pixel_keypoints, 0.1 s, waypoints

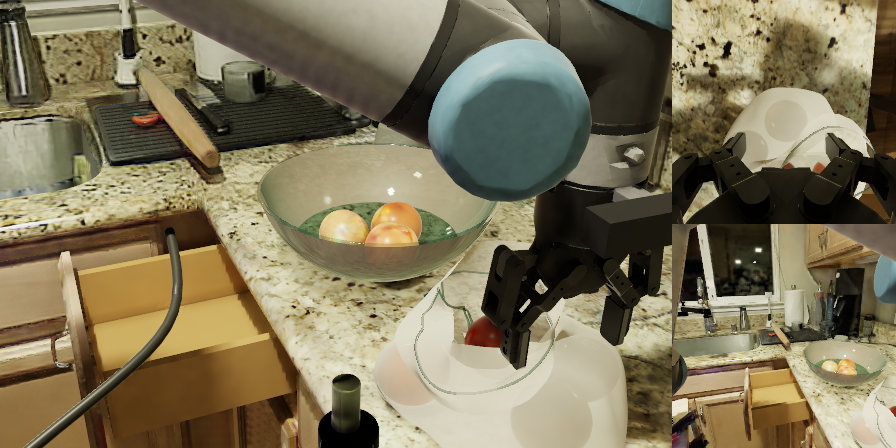R 185 98 633, 0 89 46, -94 16 -31, 85. Camera 488, 0 -89 -46

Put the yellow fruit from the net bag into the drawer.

R742538525776706523665749522
